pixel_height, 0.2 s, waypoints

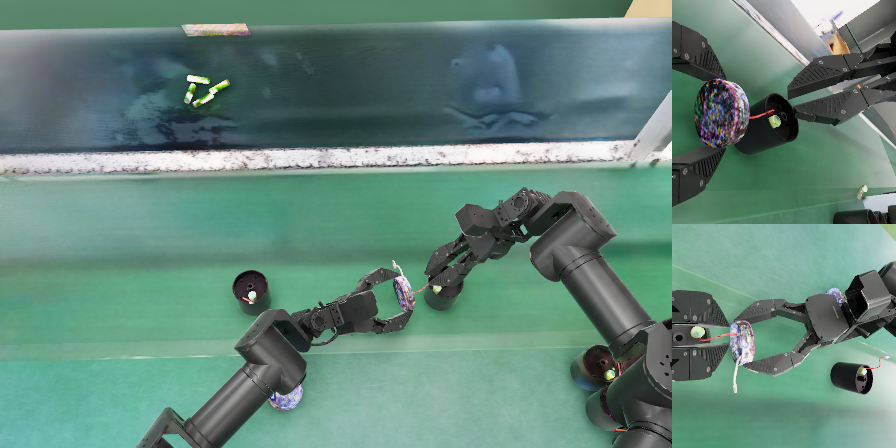R 196 1078 473, -56 80 -20, -28 5 96, 19. L 136 1158 467, 74 47 48, 32 38 -87, 74. Camera 1210, 0 88 48, 100 0 0

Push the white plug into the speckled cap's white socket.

R439273135500502499501 L402297046496496496485
